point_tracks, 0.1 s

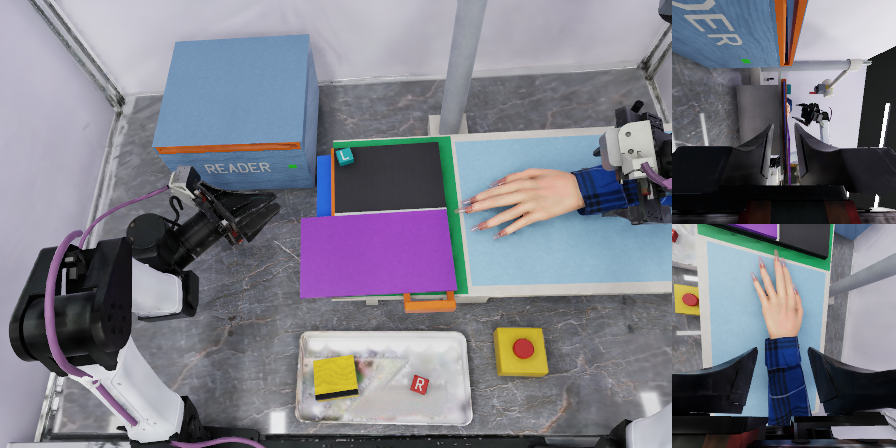R 367 -57 672, -61 15 78, -7 -99 14, 80. L -111 -35 807, 74 -64 23, -9 -43 -90, 31. Camera 835, -10 -44 -89
0: (712.4, 159.6, 0.579)
1: (611.5, 218.2, 0.665)
2: (600.9, 146.2, 0.679)
10: (209.6, 250.2, 0.780)
11: (264.5, 194.9, 0.784)
12: (271.3, 209.6, 0.831)

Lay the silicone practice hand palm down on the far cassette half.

0: (703.7, 159.8, 0.596)
1: (606.8, 217.2, 0.683)
2: (595.7, 146.0, 0.695)
10: (209.5, 250.1, 0.780)
11: (264.4, 194.7, 0.784)
12: (271.4, 209.6, 0.831)
